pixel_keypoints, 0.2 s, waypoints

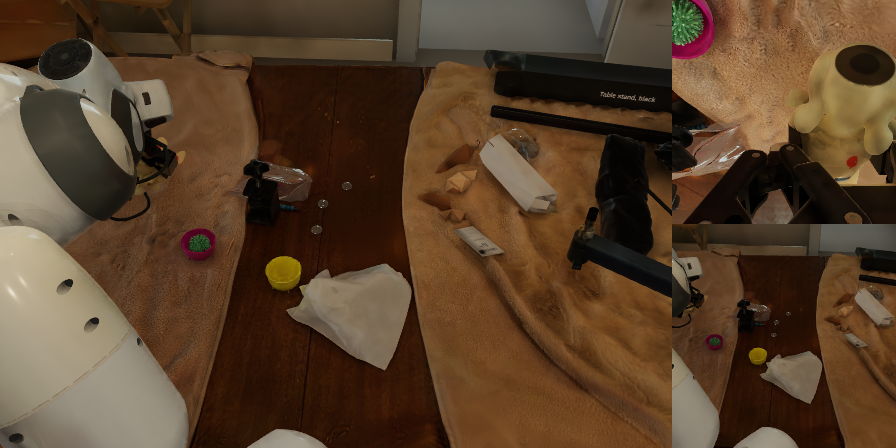R -316 -100 1189, 7 32 95, -90 -39 20, 51. Camera 892, -2 -71 -70

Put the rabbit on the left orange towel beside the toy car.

R276396486312447489298435484
